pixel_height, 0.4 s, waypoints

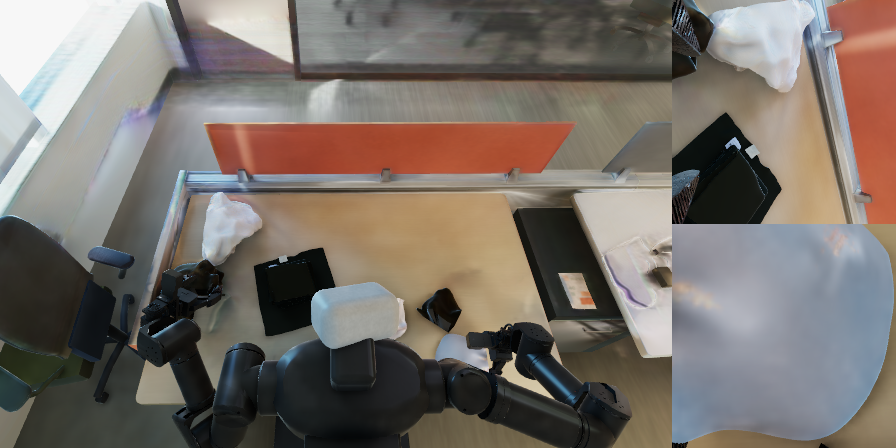R 536 1351 319, -7 100 0, 6 1 100, 92. L -409 1108 512, 32 57 76, 92 1 -39, 92. Camera 1366, 1 83 55, 100 -1 0

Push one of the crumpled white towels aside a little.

R475358016500500500500
